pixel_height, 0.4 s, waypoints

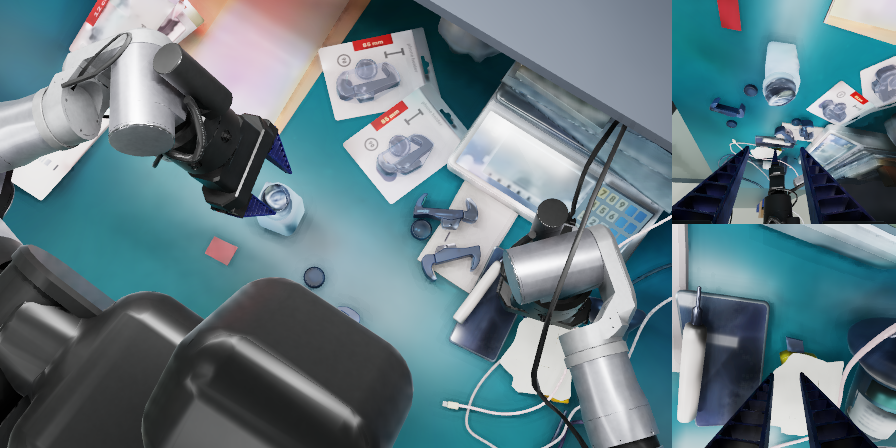R 291 1261 143, 12 99 -3, 95 -12 -30, 30. L -77 1093 287, 39 91 -13, 35 -2 94, 56. Camera 1286, 0 98 22, 100 0 0

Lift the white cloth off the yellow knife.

R537316024499499501470 L276190192499500501499
